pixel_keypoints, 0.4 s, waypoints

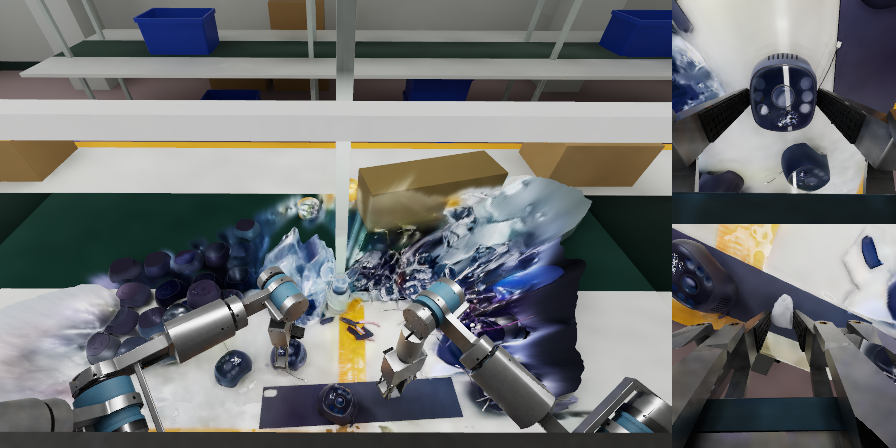R 142 419 802, 0 71 70, 90 -30 31, 30. L -134 368 909, 0 71 70, -9 70 -71, 82. Base. Camera 933, 0 -71 -70

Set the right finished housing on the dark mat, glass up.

R563721500550754503563744497 L448700447454753457452703448 B500500500
